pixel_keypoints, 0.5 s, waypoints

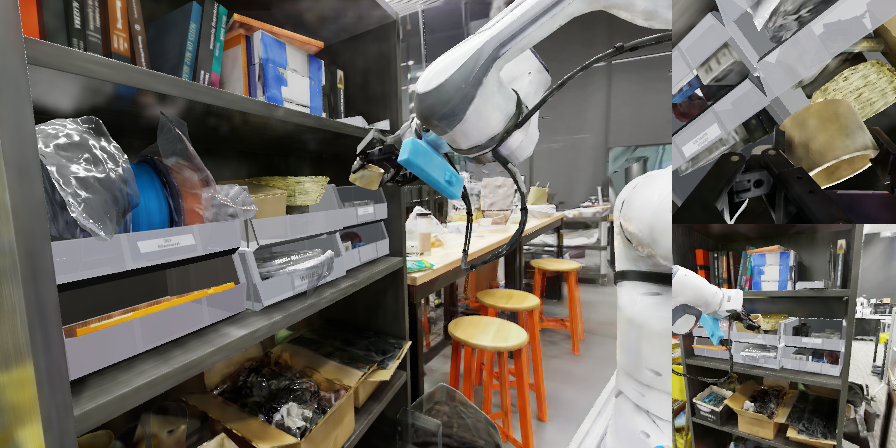R 65 -100 678, -61 36 70, -78 -44 -45, 61. Camera 624, -5 -99 -11

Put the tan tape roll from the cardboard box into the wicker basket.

R568358551522396517513392522
